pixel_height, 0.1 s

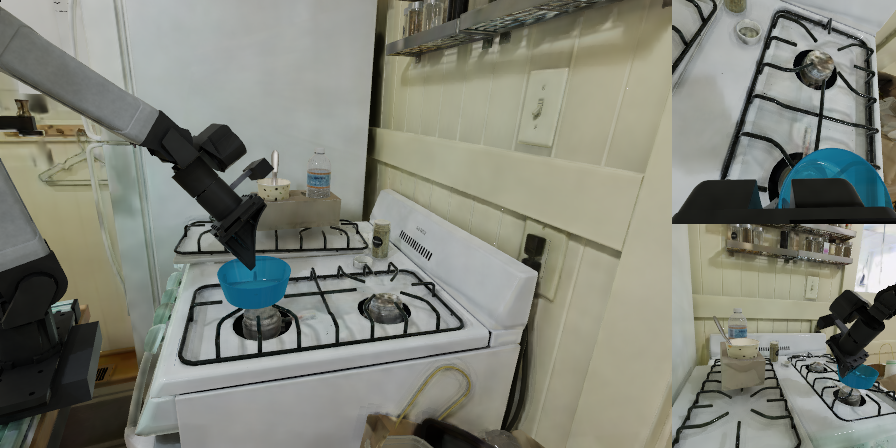R -146 272 580, 64 75 12, 44 -23 -87, 2. Camera 367, 1 31 95, 100 -4 0

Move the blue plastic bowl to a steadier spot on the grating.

R251264091502499500498
